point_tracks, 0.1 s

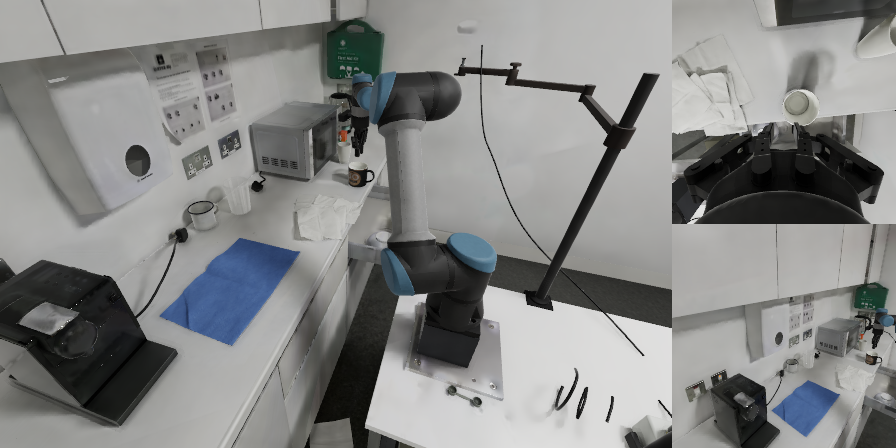R 100 -315 1363, 0 81 58, 43 -52 73, 32. Camera 707, 0 -82 -58
0: (360.2, 123.3, 1.293)
1: (356.8, 153.2, 1.344)
2: (361.3, 148.9, 1.382)

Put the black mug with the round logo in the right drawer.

0: (358.5, 130.1, 1.312)
1: (355.4, 159.5, 1.361)
2: (359.4, 155.1, 1.400)
